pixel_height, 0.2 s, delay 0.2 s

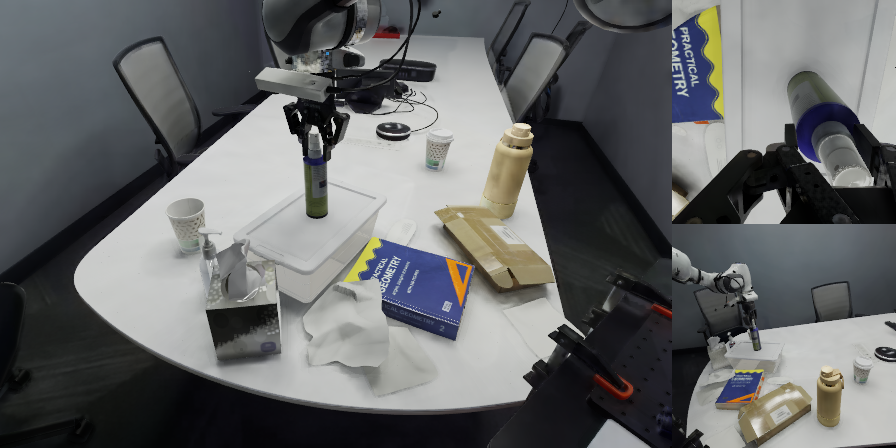R -33 345 743, 1 100 0, -87 1 50, 46. Camera 606, 1 57 82, 100 -2 0

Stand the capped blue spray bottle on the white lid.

R315154265500501500511
